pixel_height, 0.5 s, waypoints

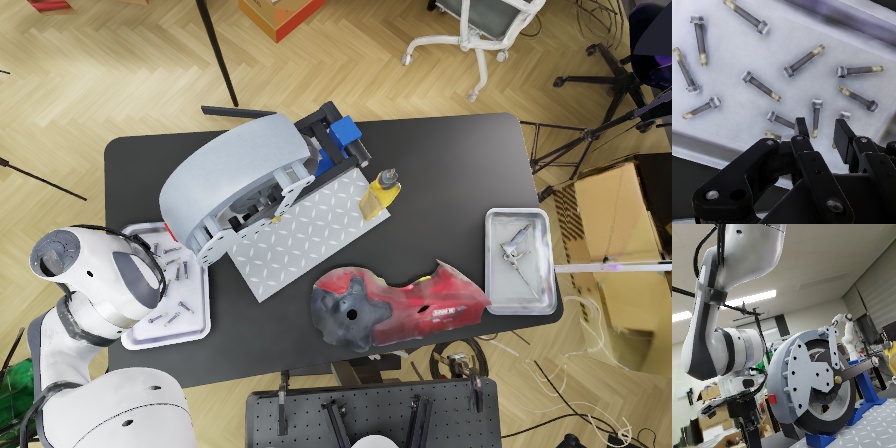R -335 833 34, 1 100 -2, -43 2 90, 28. Camera 904, 13 98 17, 99 -13 0

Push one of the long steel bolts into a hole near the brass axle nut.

R160266029502501501495
